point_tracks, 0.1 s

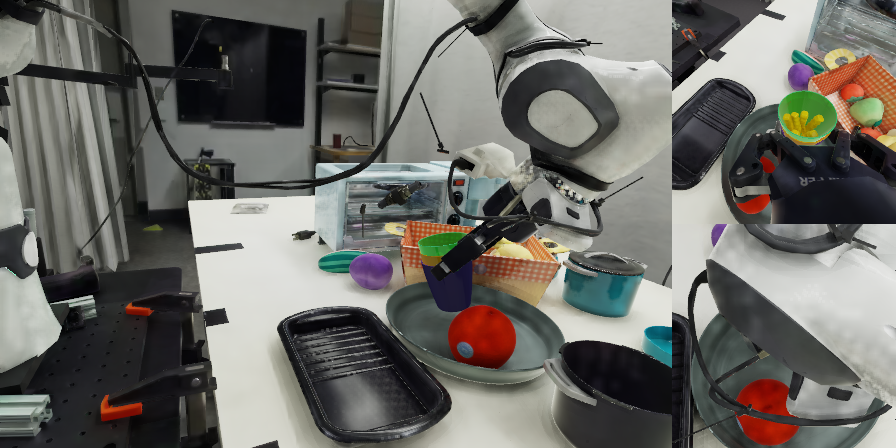R 179 67 596, -47 60 65, 65 -25 71, 77. Camera 317, 4 -96 -28
0: (505.3, 220.4, 0.518)
1: (433.5, 276.4, 0.561)
2: (460.4, 256.1, 0.630)

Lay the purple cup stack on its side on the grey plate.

0: (477.3, 189.3, 0.515)
1: (433.1, 262.4, 0.554)
2: (445.2, 248.5, 0.600)
